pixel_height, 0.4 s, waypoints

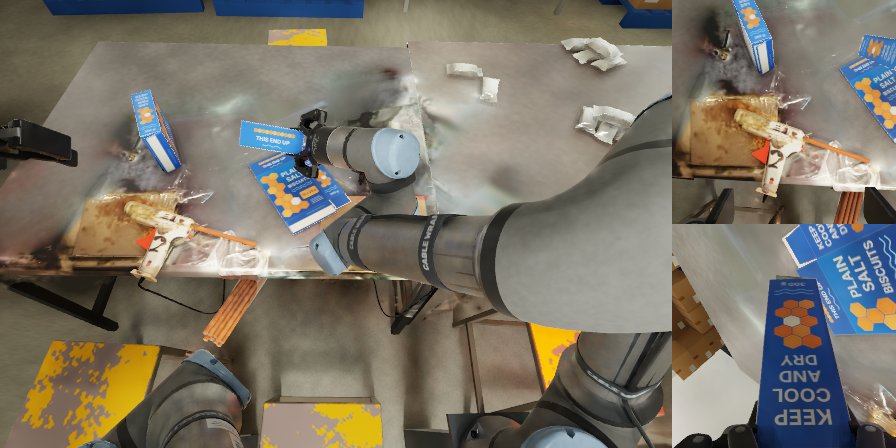R -88 545 543, -63 51 58, -15 65 -74, 51. L -380 331 293, -2 89 46, 100 0 5, 87. Camera 740, 1 86 52, 100 -1 0

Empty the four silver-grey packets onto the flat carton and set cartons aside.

R294122211459487489498
